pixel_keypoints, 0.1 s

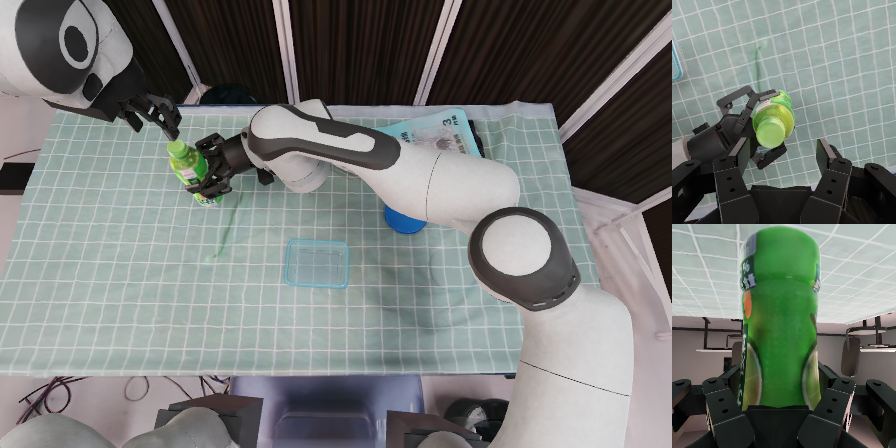R -314 -103 772, -92 33 23, 24 90 -36, 53. L -316 -166 622, -1 36 93, -96 -25 9, 60. Camera 831, 2 -37 -93

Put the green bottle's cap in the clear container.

R405409535358428524359448542 L304316585315374570357390570
